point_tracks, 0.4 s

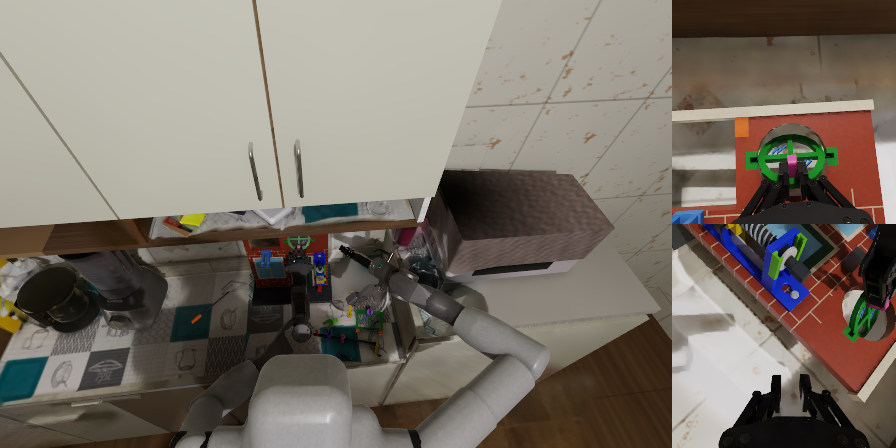R 30 83 1140, -63 -34 70, -66 -26 -71, 19. L -120 85 1123, -4 -99 12, 100 -4 4, 9. Camera 1231, 2 -63 -77
0: (370.3, 264.5, 1.055)
1: (348.7, 250.5, 1.154)
2: (341.2, 248.0, 1.126)
10: (300.1, 287.8, 1.109)
11: (303.4, 250.1, 1.124)
12: (294.4, 250.5, 1.123)

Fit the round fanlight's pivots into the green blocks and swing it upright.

10: (300.4, 288.0, 1.127)
11: (303.3, 250.8, 1.139)
12: (295.3, 251.2, 1.138)
